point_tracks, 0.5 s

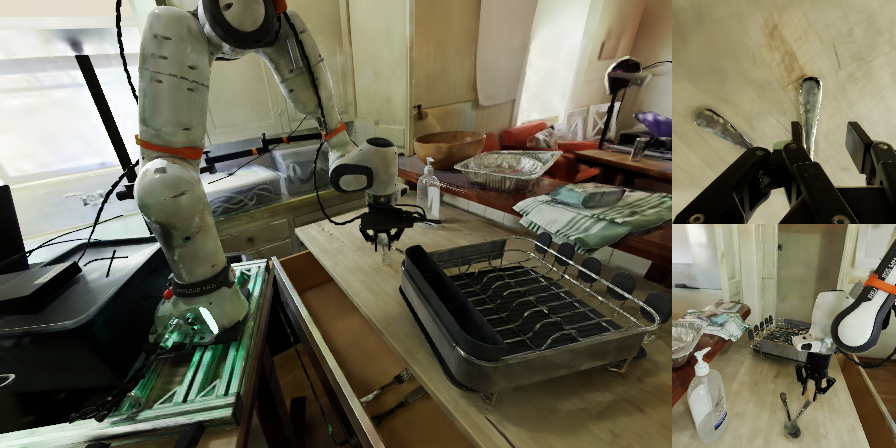R 148 73 882, 12 80 58, -99 6 13, 38. Camera 514, -11 -90 -43
0: (381.4, 216.2, 0.812)
1: (391.7, 246.6, 0.878)
2: (373.4, 247.4, 0.886)

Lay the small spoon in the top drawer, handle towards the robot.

0: (383.9, 225.4, 0.823)
1: (393.4, 254.7, 0.890)
2: (375.3, 255.9, 0.895)
